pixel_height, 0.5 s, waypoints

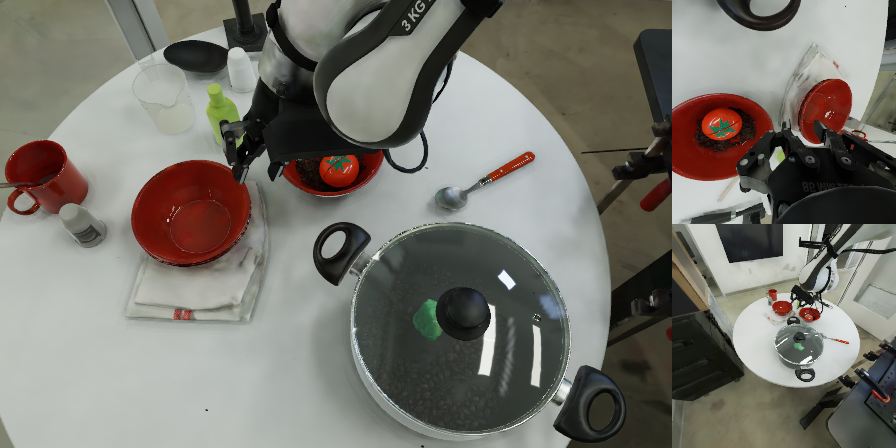R -117 566 370, -39 91 -17, -84 -42 -35, 46. Camera 667, -2 89 46, 100 2 0

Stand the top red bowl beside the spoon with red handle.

R249185077500500500478
